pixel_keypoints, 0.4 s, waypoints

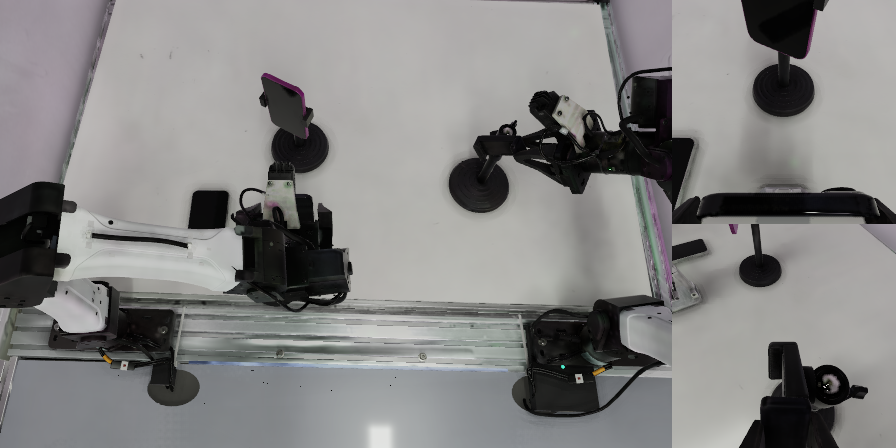R 285 -109 763, -69 -12 72, 48 -82 32, 25. L -74 -22 806, 2 -55 84, 100 1 -1, 94. Camera 886, -1 -37 -93

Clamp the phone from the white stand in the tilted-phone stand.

R774394500685405502693379498 L445547500478480500429479500
